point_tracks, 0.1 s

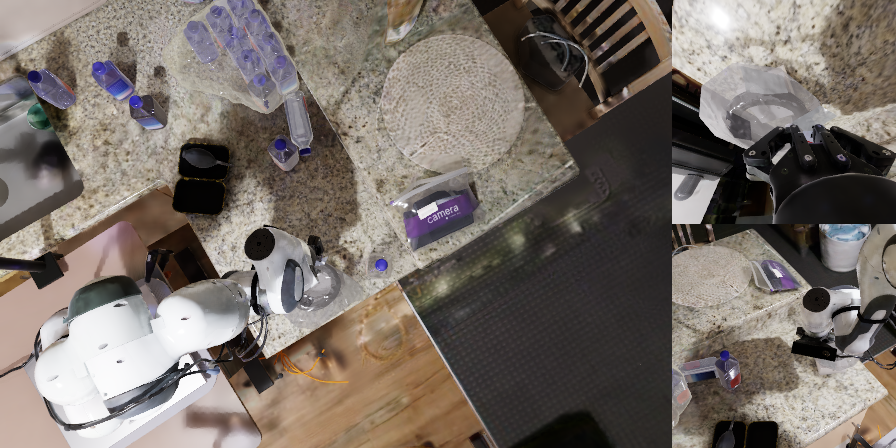R -42 108 1465, 34 20 92, 26 -96 11, 22. Camera 1570, 0 -11 -99
0: (301.3, 259.5, 1.354)
1: (317.4, 274.0, 1.463)
2: (321.8, 258.3, 1.467)

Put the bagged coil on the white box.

0: (299.8, 259.3, 1.376)
1: (316.6, 269.0, 1.486)
2: (318.6, 261.6, 1.488)
